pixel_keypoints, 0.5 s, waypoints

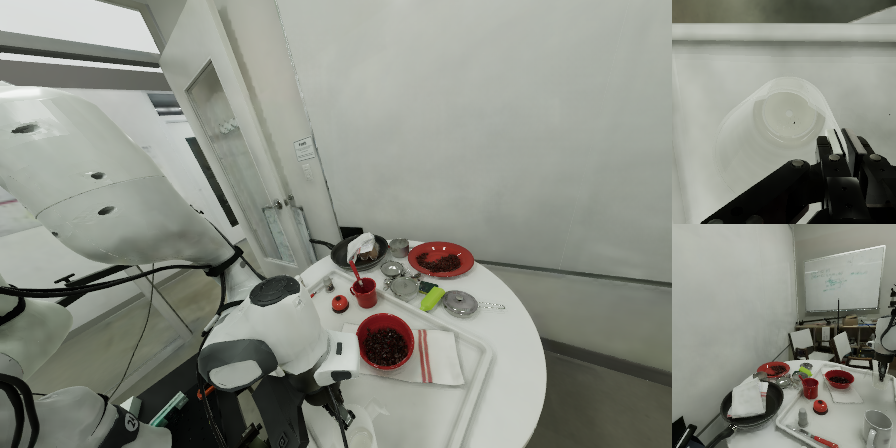R 10 400 390, 30 90 32, -62 -7 78, 3. Camera 592, -25 -89 -38

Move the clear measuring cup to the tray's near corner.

R488740495509797505504787492
